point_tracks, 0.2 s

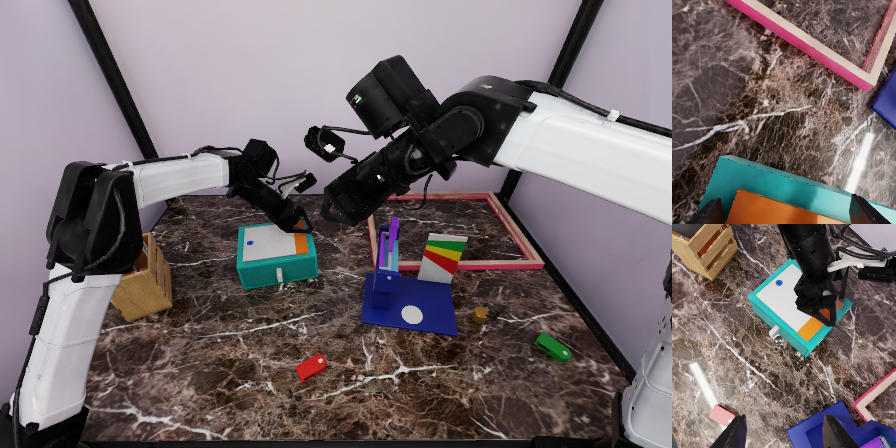R 1 -30 469, -54 31 78, 58 -53 62, 45. L -87 -2 736, 64 48 60, 49 35 -80, 75. Camera 581, -1 -76 -65
0: (387.1, 172.4, 0.376)
1: (324.4, 216.0, 0.449)
2: (347.8, 196.4, 0.489)
10: (264.5, 198.0, 0.664)
11: (309.4, 230.0, 0.699)
12: (294.6, 217.1, 0.774)

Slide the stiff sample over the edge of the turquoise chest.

0: (387.2, 172.5, 0.376)
1: (324.4, 216.2, 0.449)
2: (347.9, 196.5, 0.489)
10: (265.1, 204.1, 0.646)
11: (308.6, 241.4, 0.669)
12: (297.1, 226.4, 0.750)
